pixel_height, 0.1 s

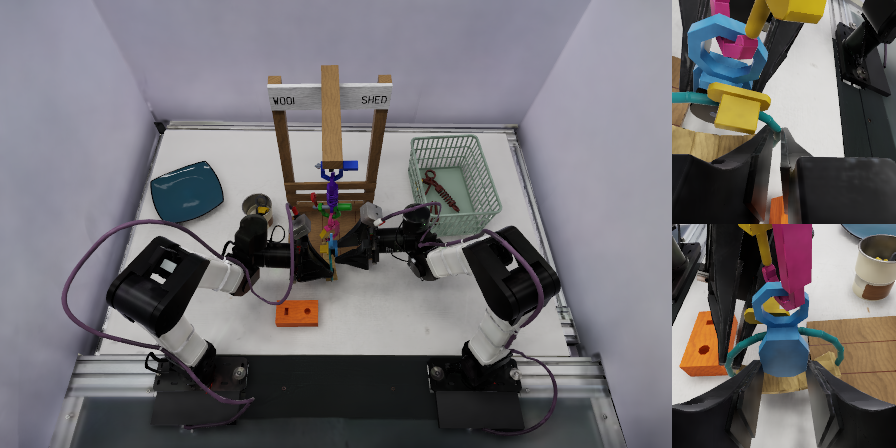R 18 839 425, -100 10 -1, 0 6 100, 34. L -9 847 378, 99 13 1, 7 -45 -89, 6. Camera 956, 1 86 51, 100 -1 0

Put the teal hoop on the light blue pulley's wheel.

R339251119501499501466 L328271108499501500494
